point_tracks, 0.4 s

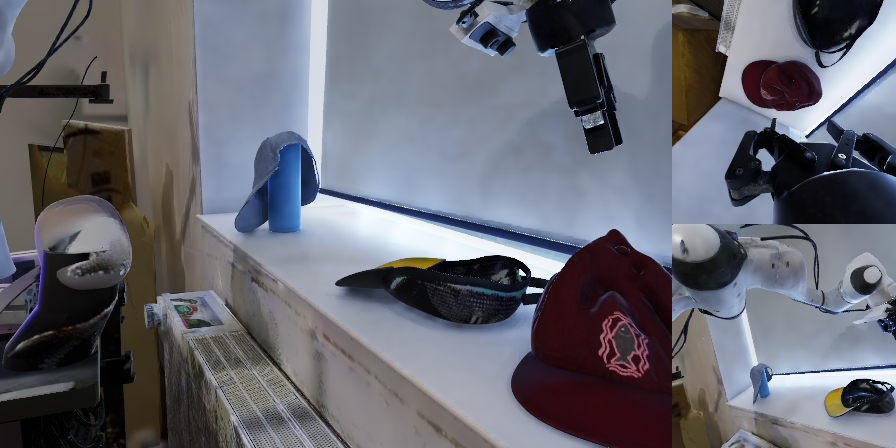R 278 -75 555, 28 96 1, 53 -16 83, 87. Camera 250, 1 -98 -19
0: (576.1, 37.6, 0.553)
1: (602.1, 153.6, 0.510)
2: (613.7, 148.3, 0.599)

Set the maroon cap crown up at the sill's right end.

0: (573.3, 40.9, 0.556)
1: (596.1, 156.8, 0.513)
2: (608.3, 152.1, 0.602)
